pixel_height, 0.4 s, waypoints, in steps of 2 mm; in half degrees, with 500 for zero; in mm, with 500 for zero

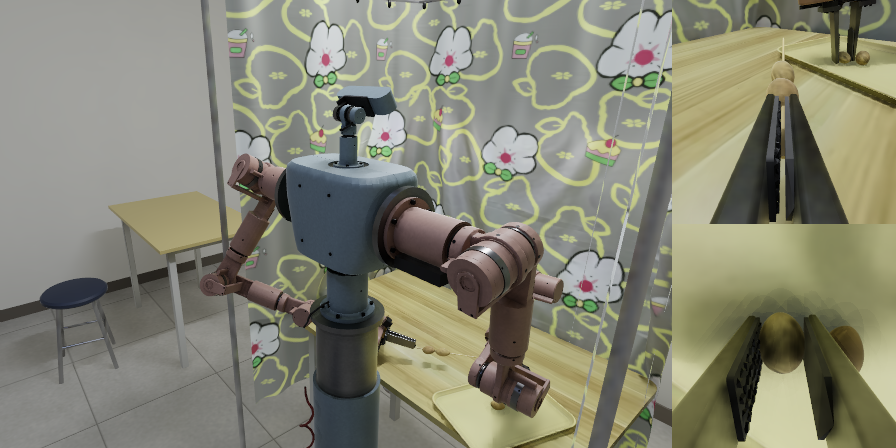R 438 815 969, -7 99 -12, -22 -14 -96, 21. L 225 774 1150, 94 19 -28, -29 0 -96, 1. Camera 834, 0 33 95, 100 0 0

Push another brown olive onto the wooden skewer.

R501393013501500499496 L411343030500500500499
